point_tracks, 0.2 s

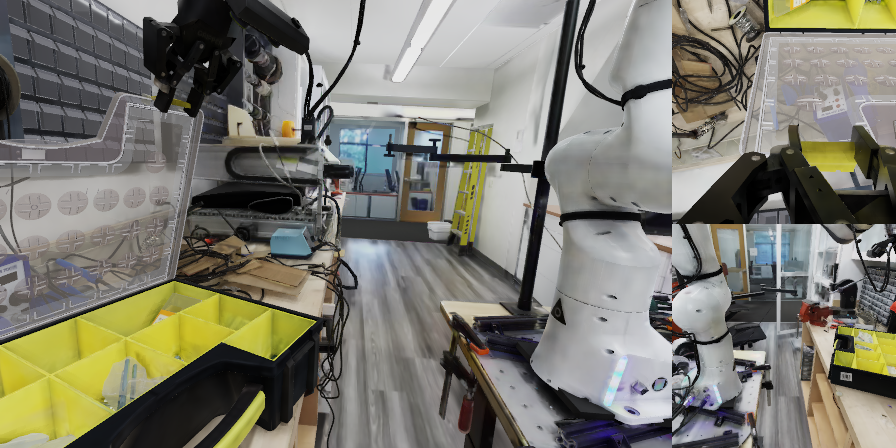R -222 -167 446, -52 76 38, -41 16 -90, 43. Camera 337, 5 -98 -20
0: (209.7, 19.1, 0.400)
1: (195.8, 108.9, 0.474)
2: (157.1, 101.1, 0.418)

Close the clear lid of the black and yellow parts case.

0: (256.6, 33.4, 0.378)
1: (229.9, 128.0, 0.431)
2: (217.1, 126.0, 0.410)
